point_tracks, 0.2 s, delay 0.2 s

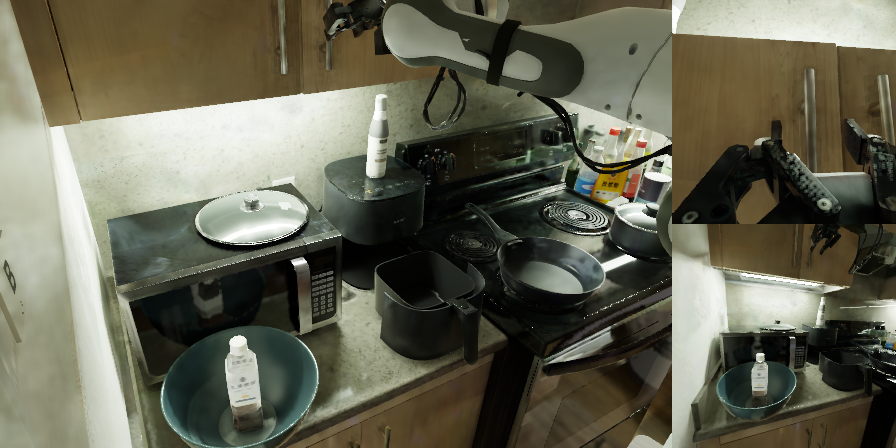R 13 -352 846, -46 7 89, -84 29 -46, 56. Camera 827, 0 -87 -50
0: (378.6, -0.3, 0.740)
1: (360.2, 30.4, 0.864)
2: (325.5, 34.5, 0.829)

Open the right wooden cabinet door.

0: (362.5, 1.7, 0.771)
1: (346.1, 31.2, 0.894)
2: (312.1, 34.0, 0.858)
